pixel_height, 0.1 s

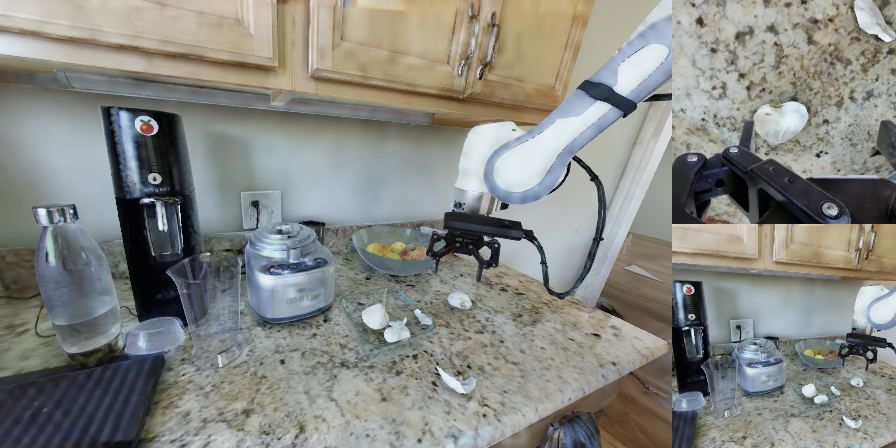R 308 293 528, 3 100 1, -93 2 36, 88. Camera 389, 2 31 95, 100 -5 0

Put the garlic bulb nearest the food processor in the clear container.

R460278090499504503500
